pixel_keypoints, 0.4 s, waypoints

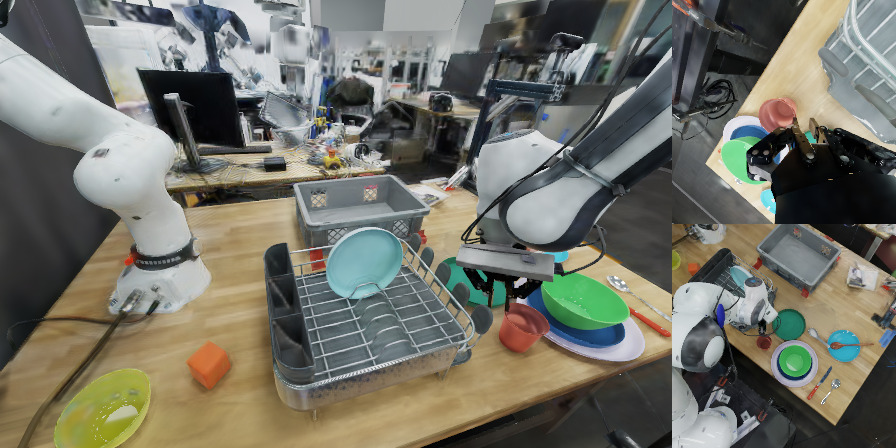R 343 165 566, 21 88 42, -80 -9 59, 25. Camera 528, 2 -84 -54

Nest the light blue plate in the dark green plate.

R647504351668565414637571405
